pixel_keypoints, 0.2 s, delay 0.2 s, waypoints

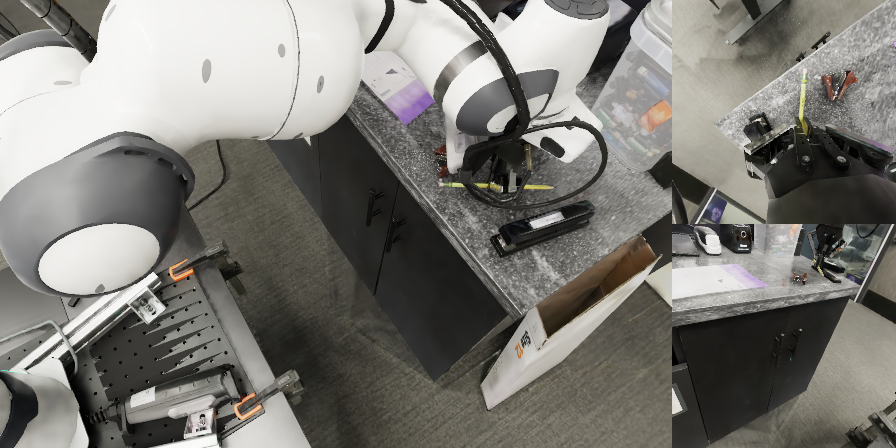R 254 -66 762, 7 44 89, 3 -90 44, 6. Camera 706, 0 -45 -89

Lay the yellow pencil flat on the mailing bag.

R680366489661444491659428488
